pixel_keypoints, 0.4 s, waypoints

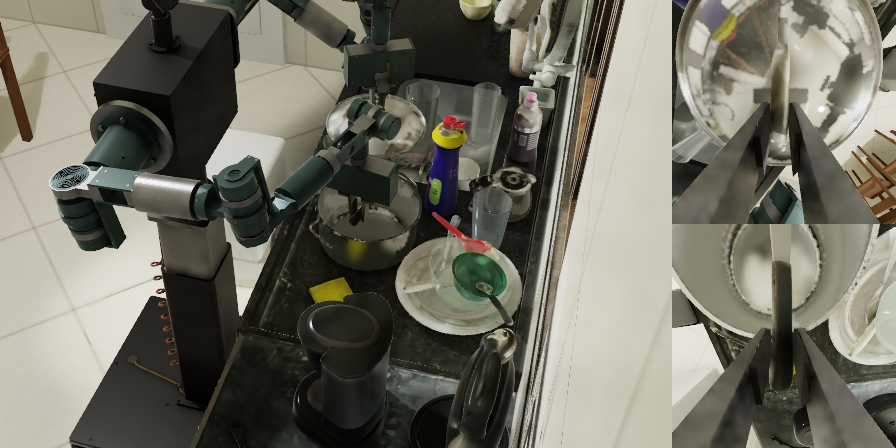R 48 -25 1943, 3 65 76, 91 30 -29, 17. L 94 -275 2153, -1 72 69, -98 14 -16, 13. Base. Head 0 52. Camera 1510, 0 -72 -70

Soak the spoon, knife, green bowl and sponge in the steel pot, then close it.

R525418503520475502529479505 L547248507540315507549313506 E500499
